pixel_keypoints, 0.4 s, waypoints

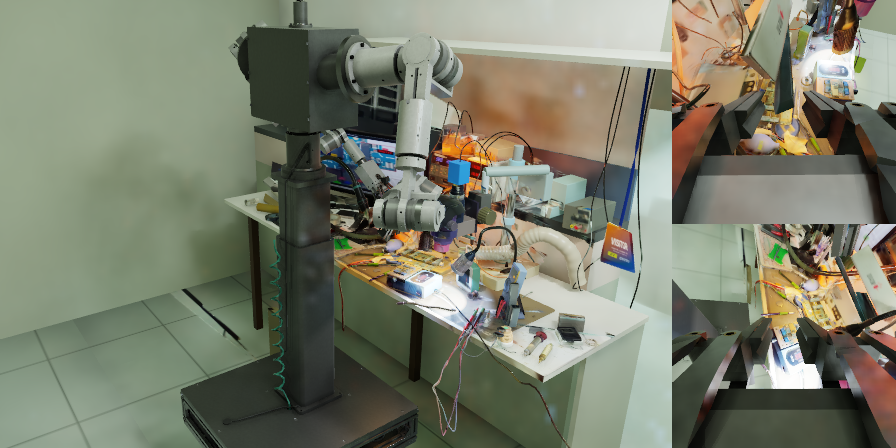R 178 30 1898, -4 43 90, 83 -49 27, 29. L 221 -58 2190, 58 81 -11, -55 29 -78, 44. Base. Camera 907, 0 -94 -34

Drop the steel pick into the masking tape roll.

R560490500548521499562507501 L545448499561490500567484497 B500500500
